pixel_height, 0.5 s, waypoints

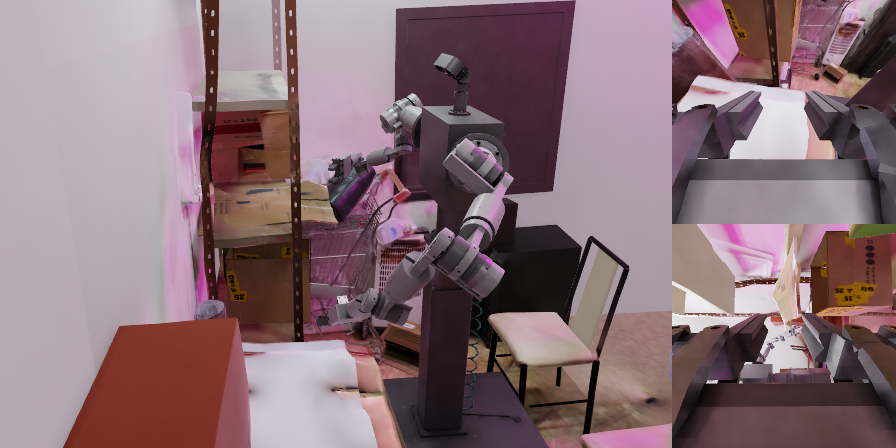R -19 666 2430, -34 1 -94, 0 100 1, 39. L -1 840 1488, -22 60 77, 96 0 28, 49. Camera 1060, 0 34 94, 100 0 0

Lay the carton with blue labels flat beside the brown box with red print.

R332175395500500500501 L335321222501500500501
